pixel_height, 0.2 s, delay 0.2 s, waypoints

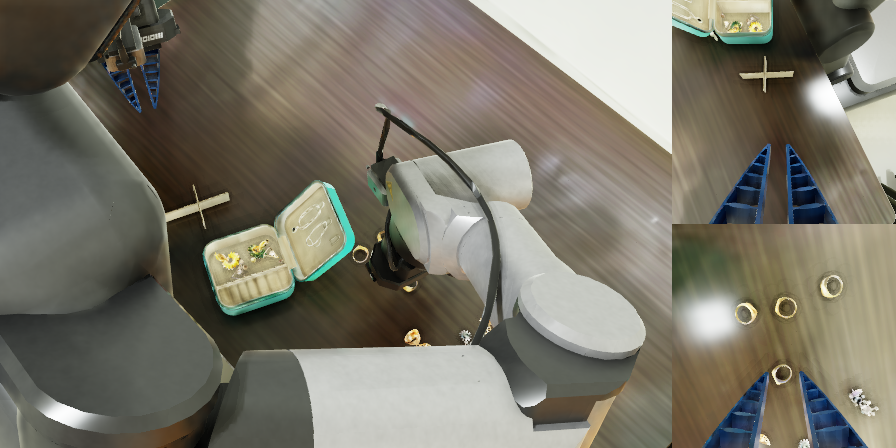R 94 929 402, -7 99 13, 88 0 48, 30. L -240 852 609, 16 86 -48, -95 0 -32, 15. Camera 955, 0 89 45, 100 0 0

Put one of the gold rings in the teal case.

R410280013500500500488 L145099104501501499500
